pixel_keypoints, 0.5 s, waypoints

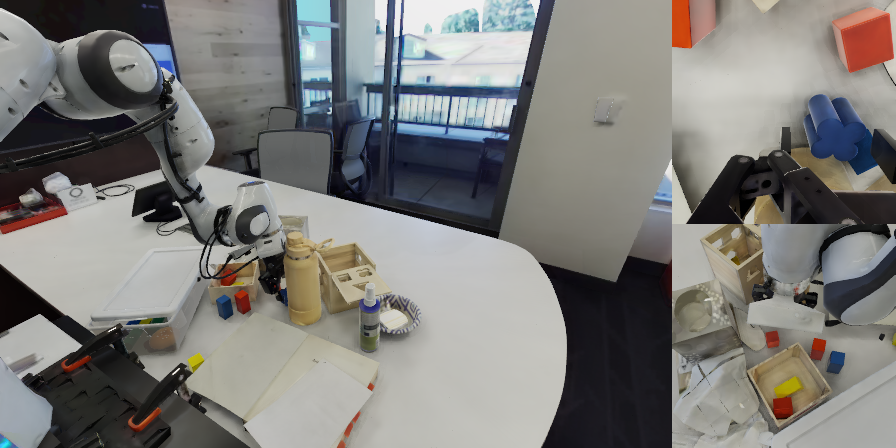R -147 201 979, 19 89 42, 54 -45 71, 64. Camera 658, -2 -89 -45

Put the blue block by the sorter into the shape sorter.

R440550503441614504459589504
